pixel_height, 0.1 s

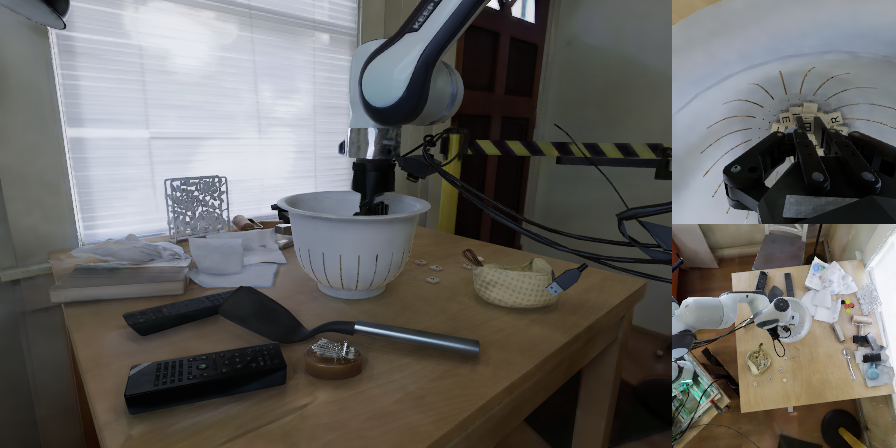R 63 210 663, 0 100 -1, -38 -1 -93, 17. Camera 275, 0 23 97, 100 -1 0

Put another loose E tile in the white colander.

R367262055501502499483
